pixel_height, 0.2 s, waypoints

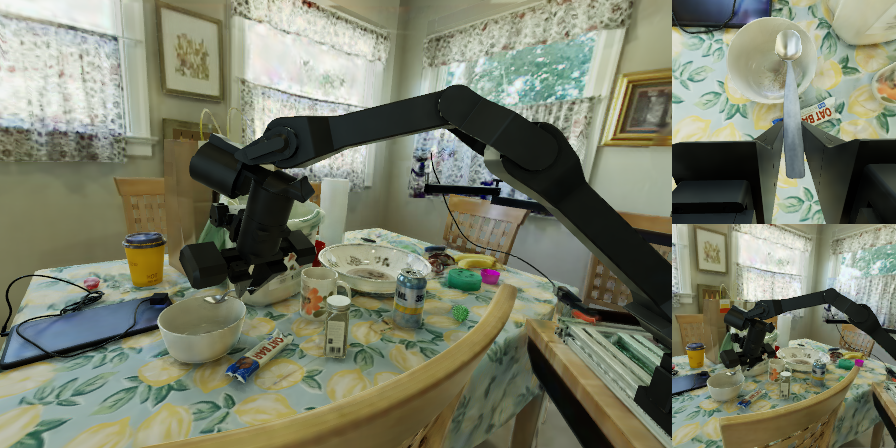R -127 209 438, -29 91 31, 73 0 68, 14. Camera 356, 1 21 98, 100 -7 0

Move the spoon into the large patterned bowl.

R339239227502514496495
